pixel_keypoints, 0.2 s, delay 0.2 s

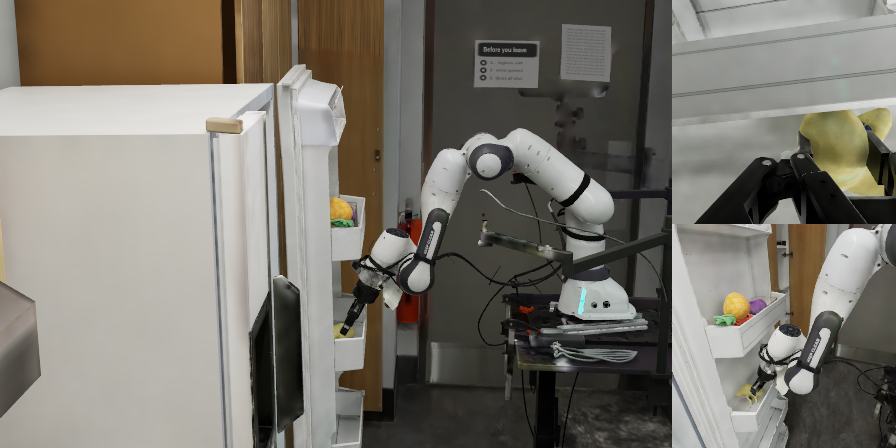R 29 316 3092, -44 85 29, -18 24 -95, 42. Camera 1142, 0 -97 -25

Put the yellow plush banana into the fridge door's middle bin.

R526610500510657494509661506
